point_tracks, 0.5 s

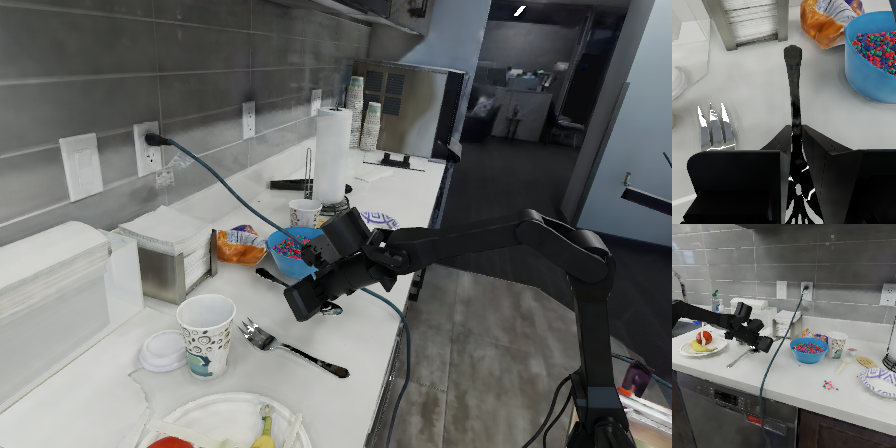R -65 135 776, -68 36 64, 57 -28 77, 7. Camera 511, 11 -91 -41
0: (345.9, 276.9, 0.700)
1: (298.2, 296.7, 0.766)
2: (307.1, 290.8, 0.787)

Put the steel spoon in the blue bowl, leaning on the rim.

0: (353.2, 263.8, 0.704)
1: (303.7, 280.6, 0.770)
2: (309.8, 276.5, 0.786)
